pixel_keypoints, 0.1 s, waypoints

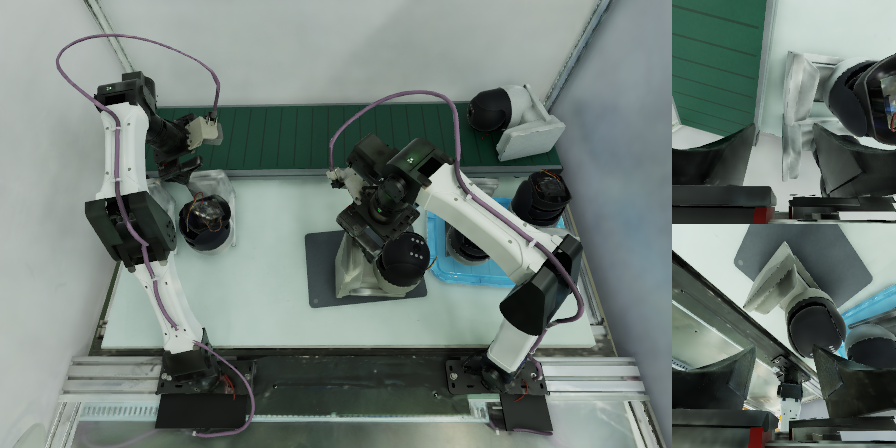R 89 38 827, -21 41 89, 68 -59 44, 75. L -350 -137 978, 32 27 91, 23 91 -35, 77. Camera 951, -2 -51 -86

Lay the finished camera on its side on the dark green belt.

R542493504507540520552516498 L312377500352437501347387499
